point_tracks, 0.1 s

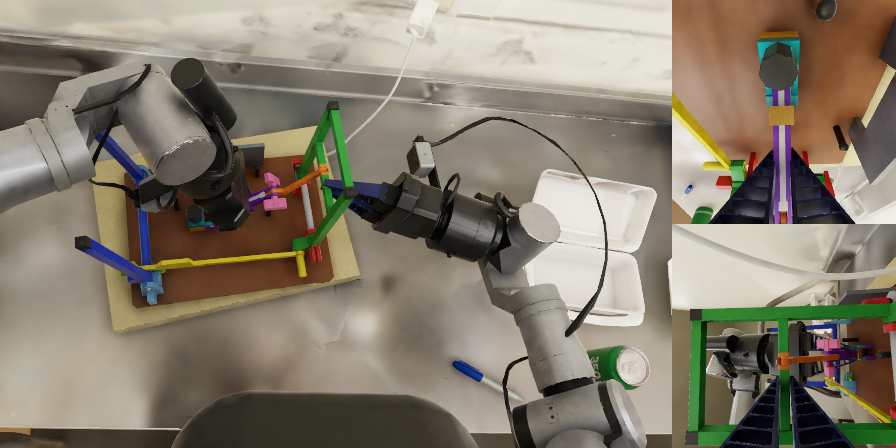R -9 -53 745, -92 -36 -14, -27 33 91, 12. L -132 -29 819, 13 28 95, -16 -94 30, 15. Camera 878, 14 -32 -94
0: (409.0, 216.8, 0.762)
1: (332.7, 180.5, 0.731)
2: (326.7, 189.7, 0.760)
10: (221.8, 175.4, 0.705)
11: (246.5, 194.0, 0.824)
12: (249.1, 215.6, 0.814)

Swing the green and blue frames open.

0: (409.1, 216.7, 0.763)
1: (334.1, 178.5, 0.725)
2: (325.5, 191.6, 0.766)
10: (221.1, 174.5, 0.703)
11: (246.4, 197.7, 0.820)
12: (247.9, 210.1, 0.814)
